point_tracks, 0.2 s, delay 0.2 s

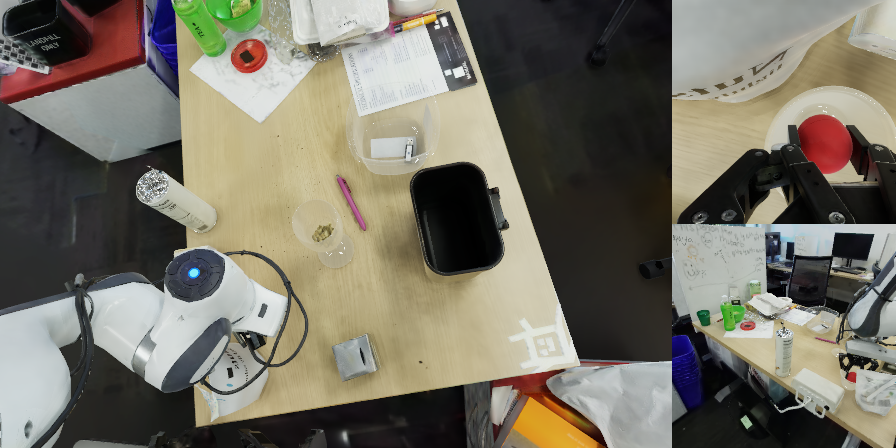R -161 189 797, 2 38 92, -45 -82 35, 41. Camera 825, -17 -29 -94
0: (239.4, 308.4, 0.686)
1: (260.0, 334.2, 0.787)
2: (248.4, 306.3, 0.808)

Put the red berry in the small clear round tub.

0: (241.2, 303.6, 0.691)
1: (257.3, 320.2, 0.798)
2: (253.5, 311.1, 0.805)
